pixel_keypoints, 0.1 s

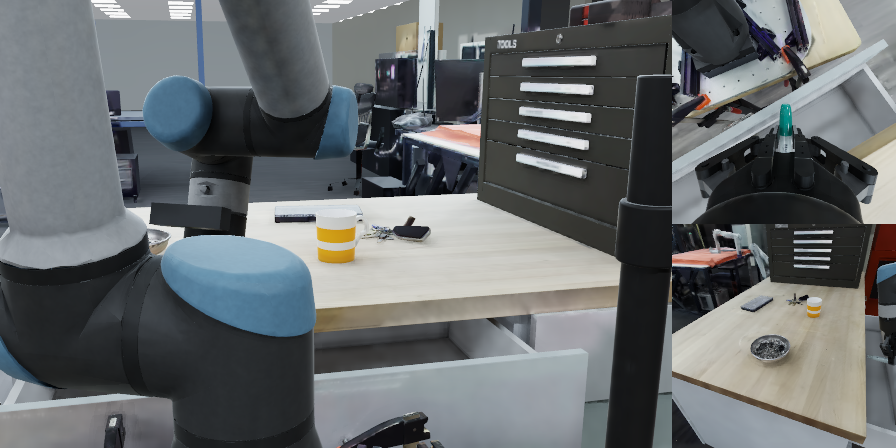R -163 141 818, -9 99 -9, -95 -6 29, 19. Camera 321, 0 -98 -22

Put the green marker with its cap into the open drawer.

R371592516376731545362728538
